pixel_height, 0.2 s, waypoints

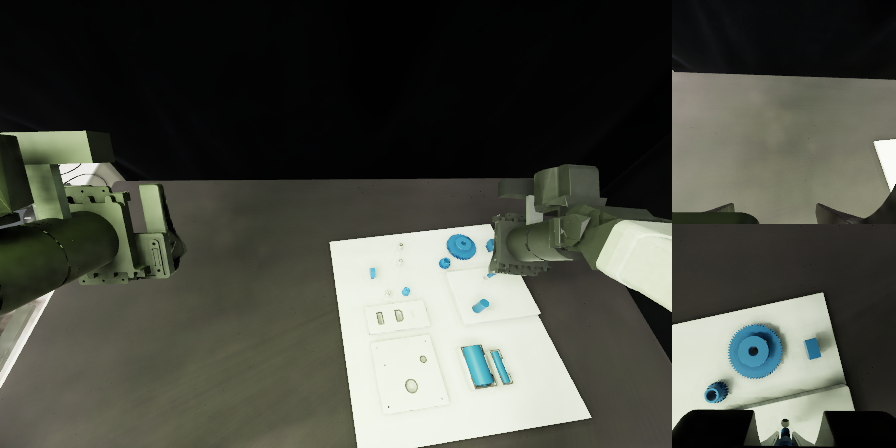R 306 500 232, 4 90 43, 100 0 -10, 10. L -242 330 180, -3 67 74, 100 0 4, 72. Camera 564, 0 83 56, 100 0 0

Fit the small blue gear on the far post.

R498267105501491499490 L152252234500500500500
